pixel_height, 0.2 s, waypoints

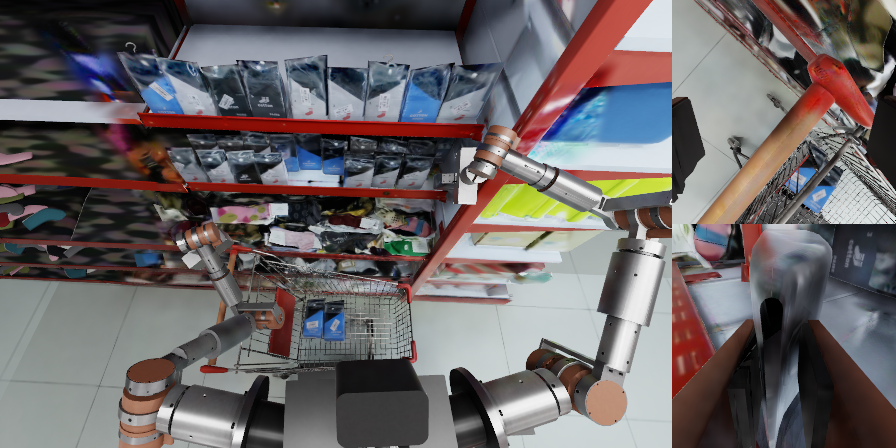R 370 737 553, 22 82 52, 2 -54 84, 13. L -419 1008 431, -4 95 30, 76 -17 63, 72. Camera 1538, 0 88 48, 100 0 0

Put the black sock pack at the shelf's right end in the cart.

R460182807499500500487 L220253530500500500500
